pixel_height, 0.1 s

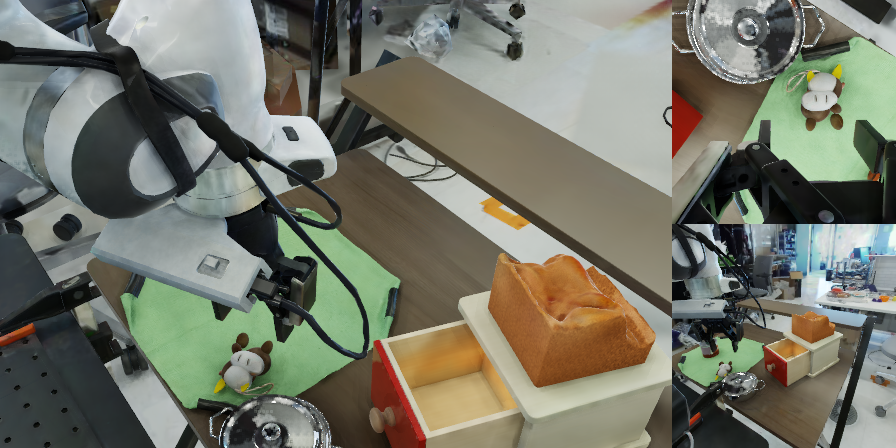R -80 511 468, 5 100 4, -90 3 42, 66. Camera 614, 0 64 77, 100 0 0

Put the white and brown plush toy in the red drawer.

R251323091498497503501
